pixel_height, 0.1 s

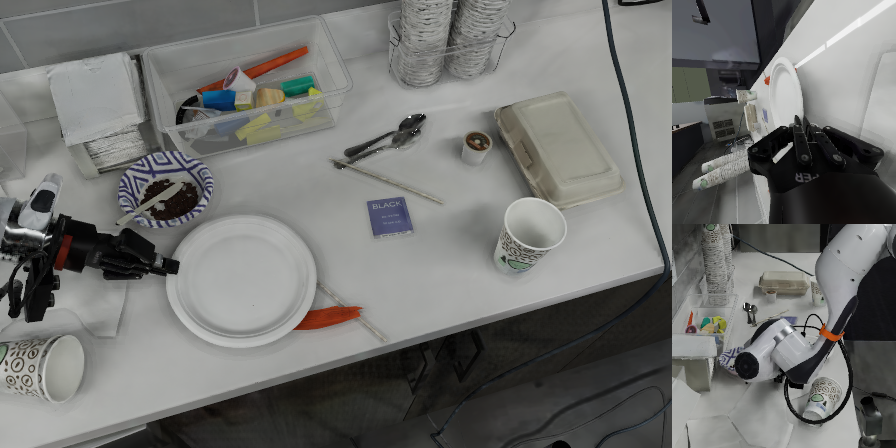R -238 763 384, 88 47 -2, -47 88 0, 9. Camera 804, 1 85 52, 100 -2 0

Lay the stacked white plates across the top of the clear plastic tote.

R168263054500502494491
